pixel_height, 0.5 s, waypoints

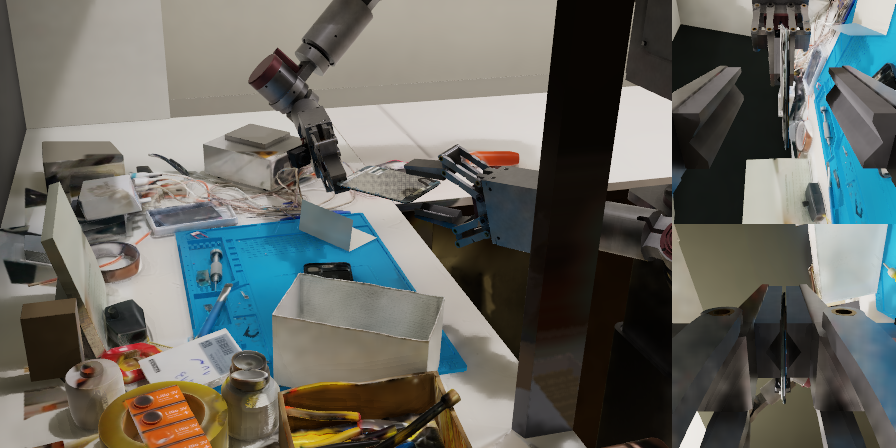R 3 417 1048, 17 -1 -98, 21 98 3, 2. L 104 397 966, -66 15 74, 23 97 1, 48. Camera 561, 0 42 91, 100 0 0

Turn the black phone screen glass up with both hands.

R339179144500500500498 L421190163499500501465
